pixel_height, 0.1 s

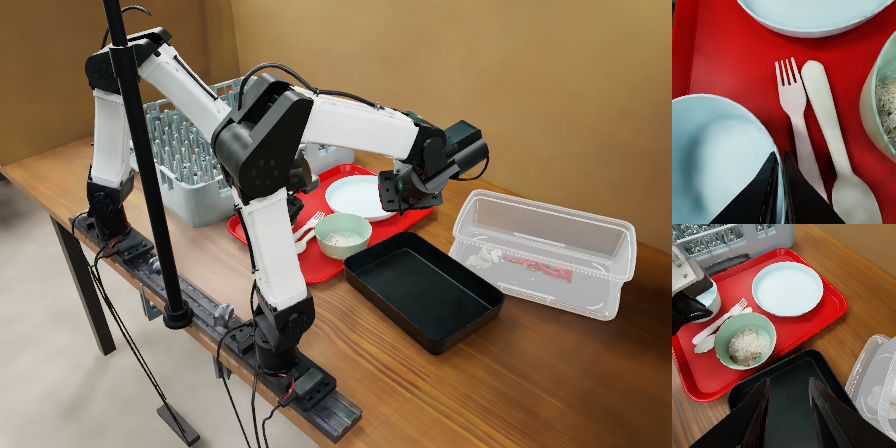R 111 528 827, -15 67 72, 98 2 18, 32. L -97 668 958, 29 83 47, 70 15 -70, 6. Camera 711, 0 58 82, 100 0 0

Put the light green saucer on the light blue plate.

R398197183500500500499 L296194108500499490495
